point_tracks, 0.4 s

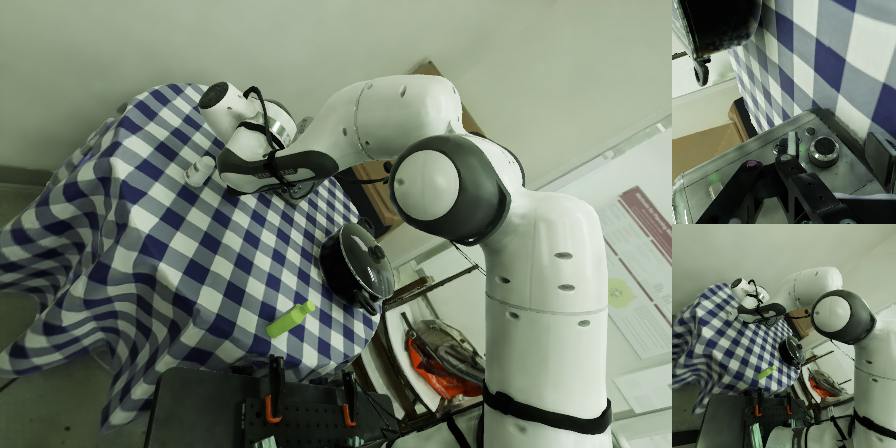R -154 -94 895, 21 43 88, -98 13 17, 55. Camera 516, 73 -52 -45
0: (262.1, 163.9, 0.790)
1: (292.9, 187.7, 0.889)
2: (267.0, 191.8, 0.901)

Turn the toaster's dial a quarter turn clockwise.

0: (264.8, 165.6, 0.800)
1: (294.5, 188.9, 0.900)
2: (268.9, 192.8, 0.912)
